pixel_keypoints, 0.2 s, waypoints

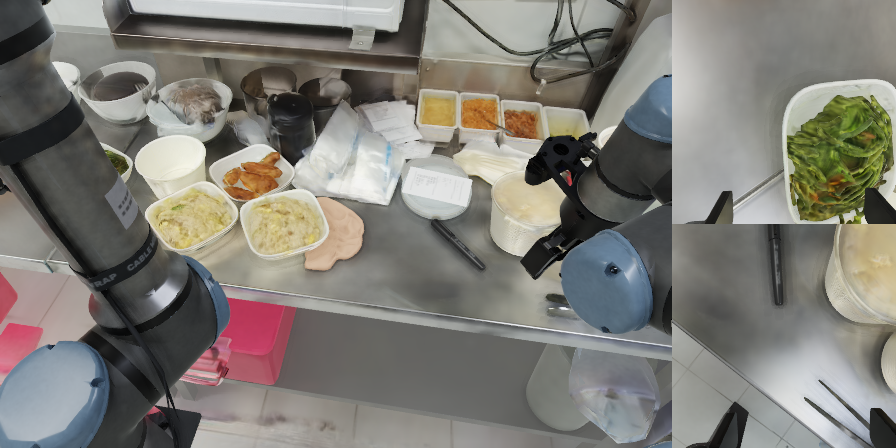R 317 51 707, 1 51 86, 86 -44 25, 87. L -561 -93 909, 24 37 90, 54 -82 19, 87. Camera 714, -1 -66 -75

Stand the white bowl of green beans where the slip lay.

R754489500687579499744527501 L146381506219396505183465505
